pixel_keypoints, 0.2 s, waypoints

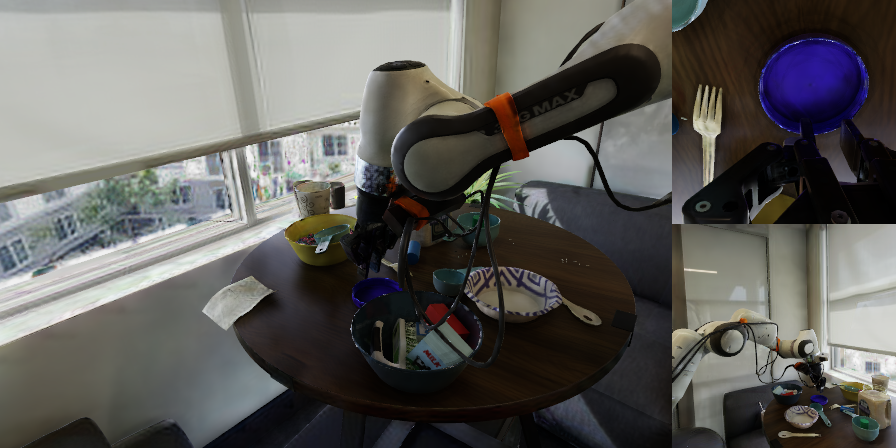R 59 78 714, -7 84 54, -76 31 -57, 26. Camera 412, -8 -92 -38

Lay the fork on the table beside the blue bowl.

R548445666554523629539531642
